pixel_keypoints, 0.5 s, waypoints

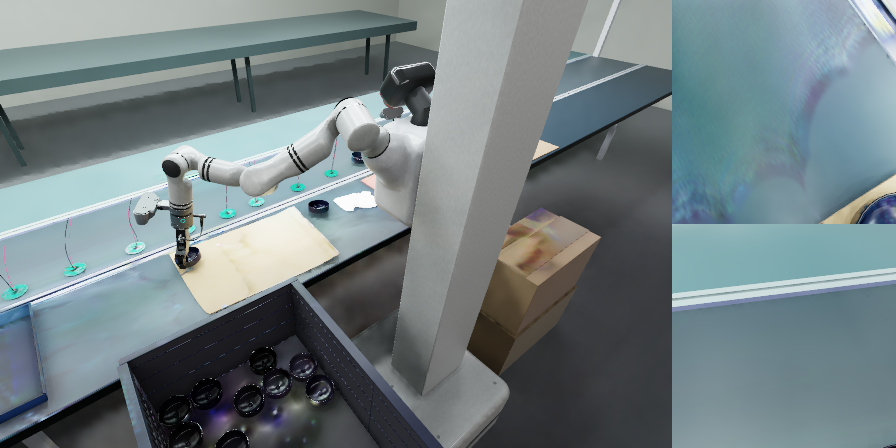R 201 -349 1703, -32 14 94, 90 -26 35, 26. L -442 107 1088, -20 80 57, -11 -60 79, 26. Camera 790, 0 -80 -60

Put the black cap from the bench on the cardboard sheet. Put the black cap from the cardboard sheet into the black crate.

R556378506540392507547390504 L349513511352554507349567514
